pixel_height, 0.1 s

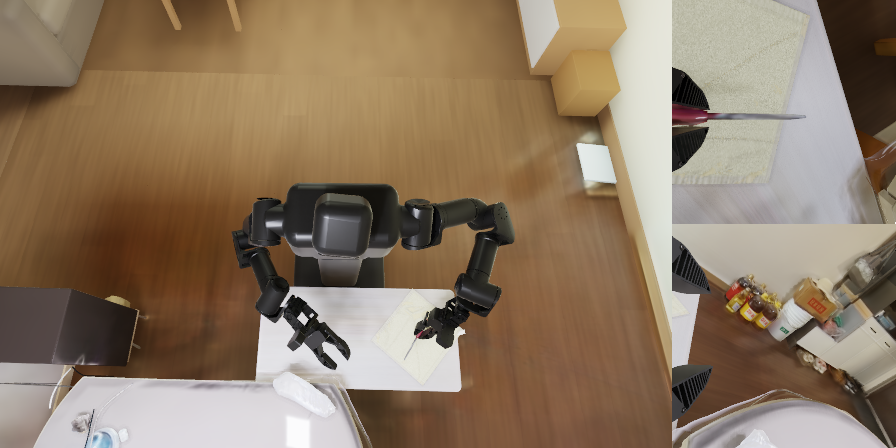R 19 1379 -1, 68 25 -69, -67 60 -44, 59. L 310 1507 100, -48 83 -29, -80 -27 54, 14. Camera 1595, 0 94 33, 100 0 0

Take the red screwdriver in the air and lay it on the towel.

R342362215500500500501 L422330054501503498486
